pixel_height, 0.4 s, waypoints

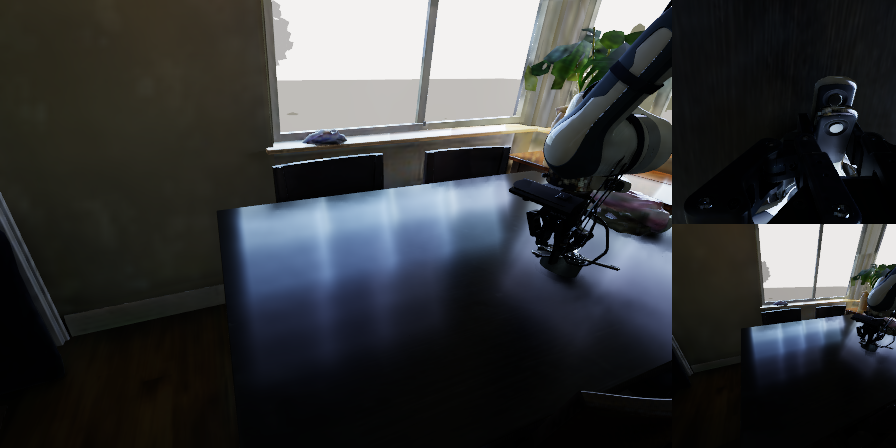R 480 386 635, 2 100 1, -38 -1 92, 26. Camera 444, 0 44 90, 100 -1 0

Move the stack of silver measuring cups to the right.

R546262038499505499474
